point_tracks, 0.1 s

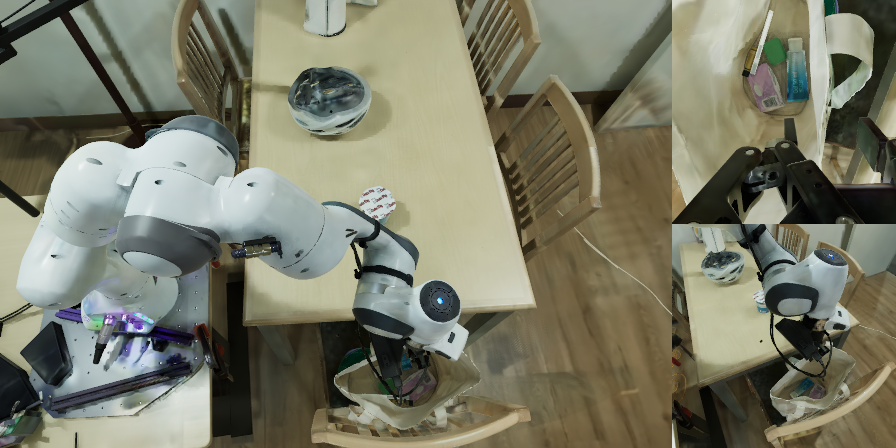R 161 275 1014, -2 44 90, -28 -86 42, 49. Camera 1111, 0 -45 -89
0: (415.7, 332.0, 0.906)
1: (411.5, 358.5, 0.999)
2: (401.1, 329.3, 1.028)

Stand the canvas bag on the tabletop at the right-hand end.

0: (413.5, 328.7, 0.908)
1: (410.3, 355.8, 1.000)
2: (400.0, 327.0, 1.030)
